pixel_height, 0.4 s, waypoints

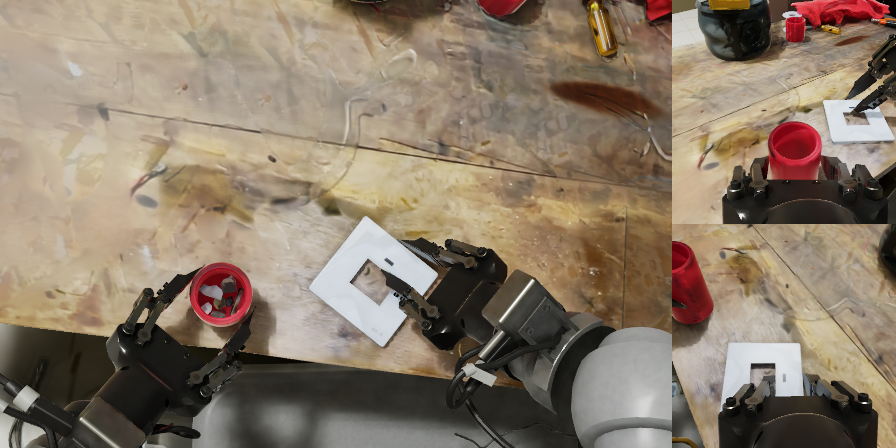R 160 834 53, -42 82 39, 61 -6 79, 30. L 1 801 18, 48 64 60, 78 0 -63, 56. Camera 847, 12 99 10, 99 -12 0

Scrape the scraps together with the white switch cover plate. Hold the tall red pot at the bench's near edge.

R395258013500500500515 L225294048500500500531
